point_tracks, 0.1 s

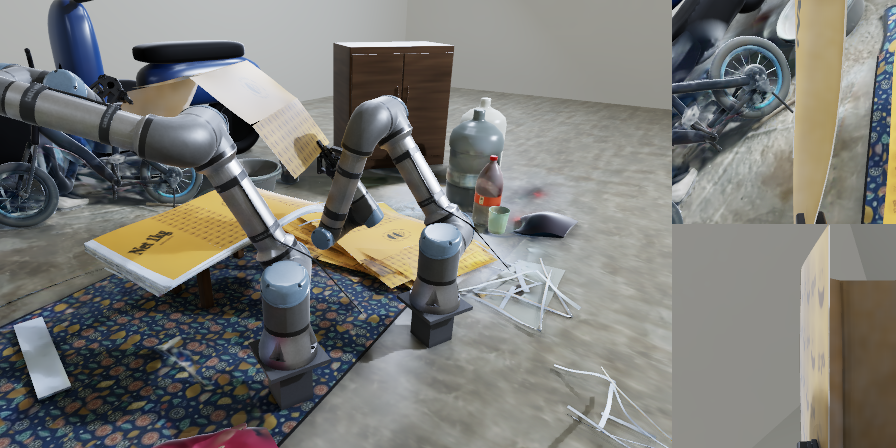R -54 -260 1542, -59 -78 -19, -77 48 42, 3. L -636 -276 1348, -12 8 99, 76 65 4, 3. Camera 922, 0 -91 -41
0: (341.1, 173.5, 1.565)
1: (322.0, 141.9, 1.538)
2: (316.7, 145.7, 1.547)
10: (95.9, 113.6, 1.229)
11: (115.1, 129.5, 1.349)
12: (108.9, 124.3, 1.348)

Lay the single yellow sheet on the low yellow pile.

0: (343.0, 160.8, 1.547)
1: (321.5, 130.1, 1.523)
2: (317.0, 133.9, 1.531)
10: (101.7, 146.6, 1.266)
11: (122.2, 160.2, 1.384)
12: (116.5, 156.3, 1.385)
